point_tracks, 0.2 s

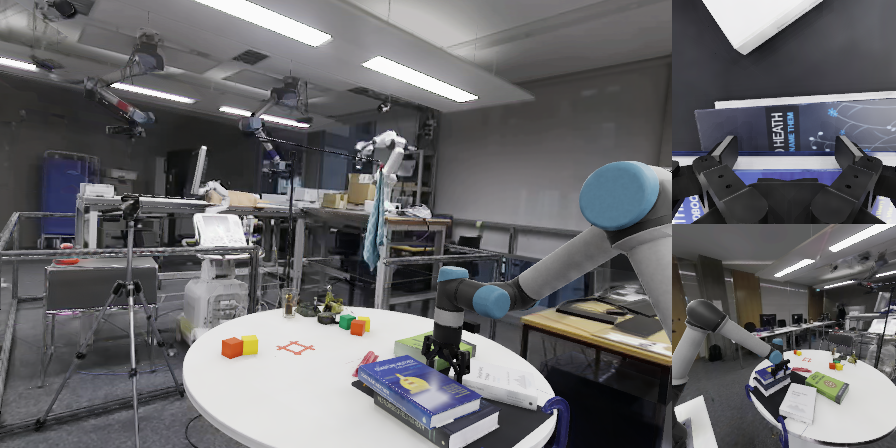R 291 419 1060, -8 99 7, 56 10 -82, 85. Camera 530, 7 -100 -6
0: (447.1, 335.0, 1.051)
1: (428.4, 370.0, 1.103)
2: (458.7, 386.4, 1.017)

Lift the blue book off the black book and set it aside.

0: (440.4, 338.2, 1.036)
1: (421.9, 374.0, 1.086)
2: (452.3, 390.7, 1.000)
